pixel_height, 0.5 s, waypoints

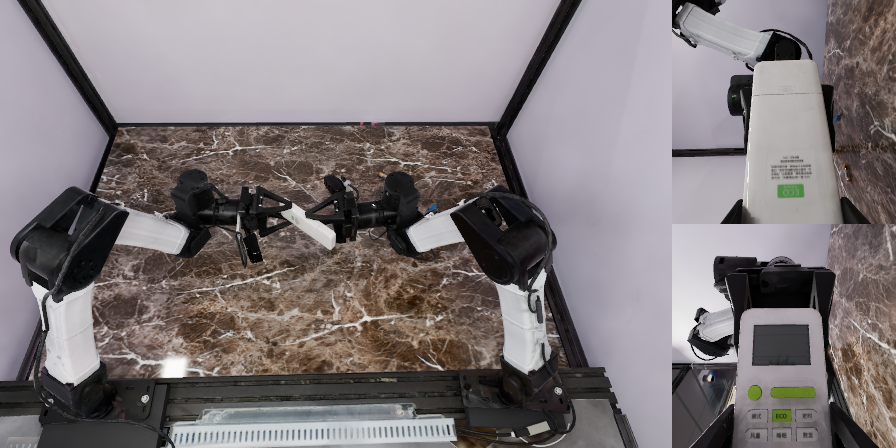R -33 681 425, -99 -1 -17, -1 100 0, 55. L -85 681 446, 100 1 0, -1 100 0, 56. Camera 838, 2 85 53, 100 -2 0

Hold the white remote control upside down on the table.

R312222157500500500487 L287213158499500500482
